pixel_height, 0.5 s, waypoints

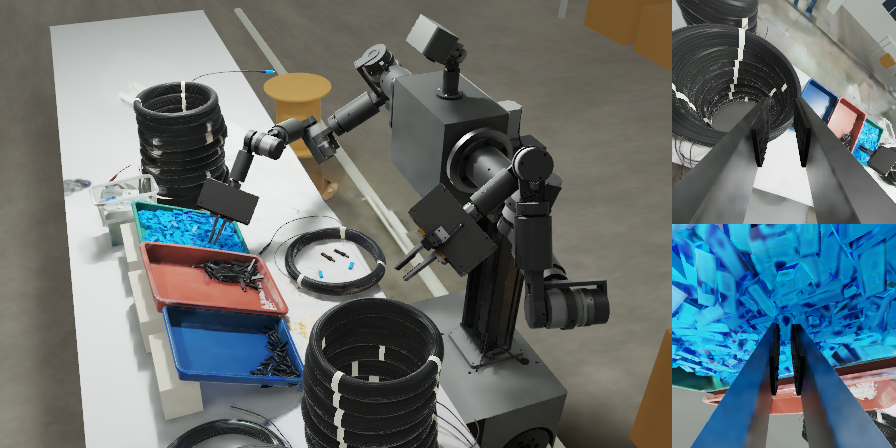R -345 1202 1679, -36 78 -51, 93 35 -12, 8. L 132 855 1094, -73 64 -23, -59 -43 68, 18. Camera 1274, 0 56 83, 100 0 0

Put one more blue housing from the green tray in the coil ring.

R215237080500500501495 L405270419500500500499
